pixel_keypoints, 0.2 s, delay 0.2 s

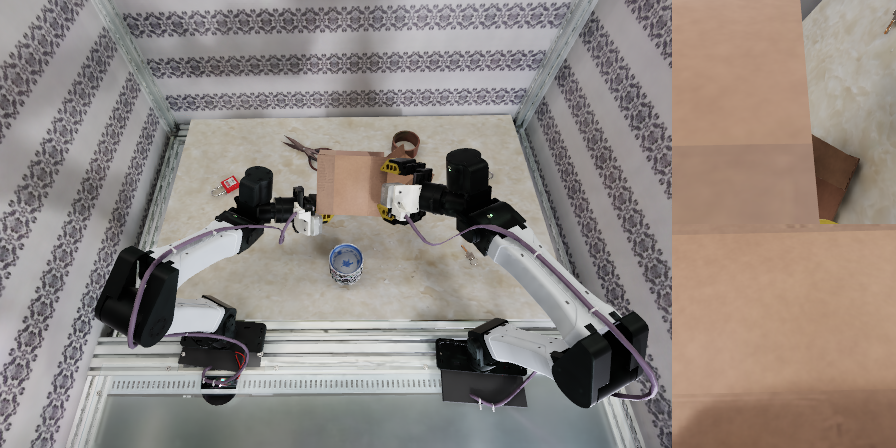R 100 -76 777, -79 -23 57, 5 -95 -31, 71. L -8 -36 856, 96 -5 28, -5 95 32, 2. Camera 925, -2 -50 -87

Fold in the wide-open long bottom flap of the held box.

R592450572537468536539412537 L445480500496482499497472501
